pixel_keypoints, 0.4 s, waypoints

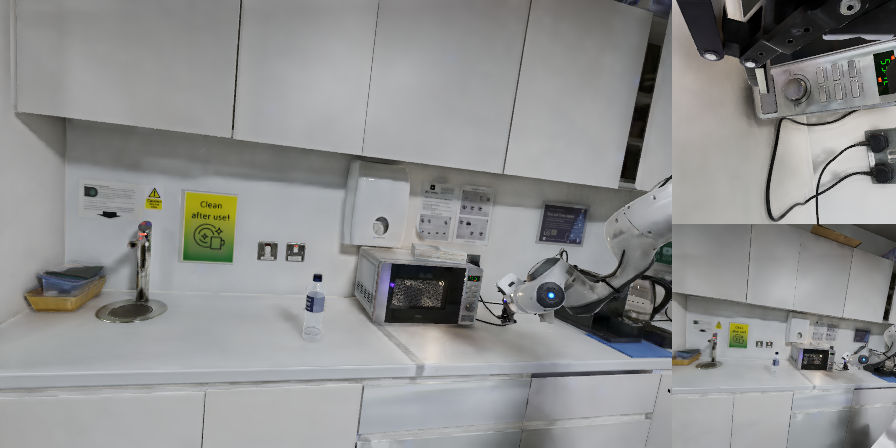R 598 292 1186, 8 30 95, 15 -95 29, 87. Camera 509, 11 -99 -11

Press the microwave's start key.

R676615503662644501662595504
